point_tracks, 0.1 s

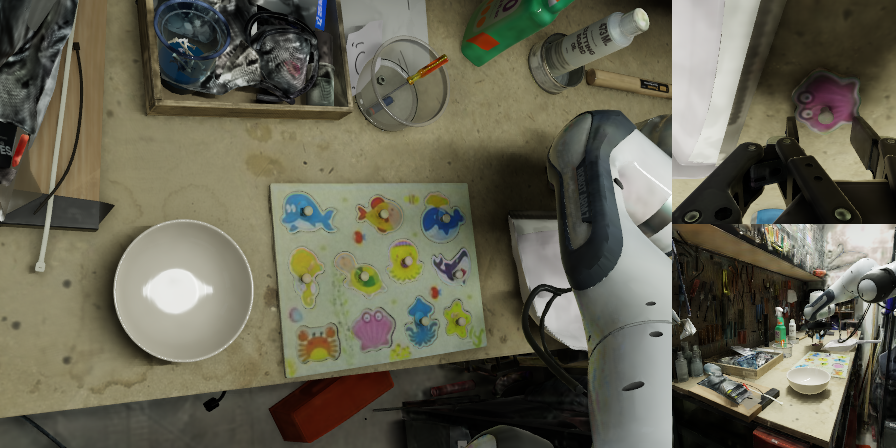R 361 -76 1001, -14 4 99, -36 -93 -1, 45. Camera 715, 48 -14 -87
0: (623.6, 161.9, 0.882)
1: (585.7, 193.1, 1.001)
2: (570.5, 152.5, 1.001)

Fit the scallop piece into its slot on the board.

0: (622.0, 162.2, 0.890)
1: (581.6, 192.2, 1.009)
2: (567.6, 151.8, 1.007)
